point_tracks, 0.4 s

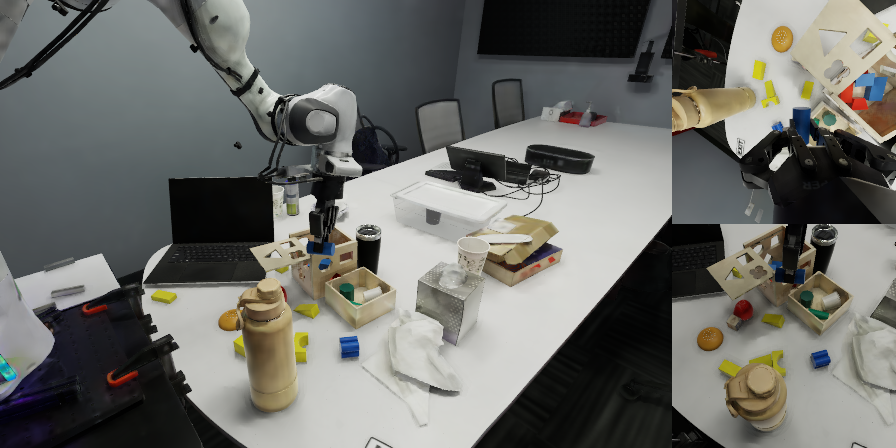R -34 50 862, -12 97 21, 30 -17 94, 29. Camera 630, -1 -90 -44
0: (327.0, 194.4, 0.836)
1: (317.2, 248.4, 0.839)
2: (324.5, 243.6, 0.885)

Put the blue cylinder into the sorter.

0: (322.9, 179.0, 0.951)
1: (318.0, 226.2, 0.954)
2: (320.3, 225.6, 0.973)
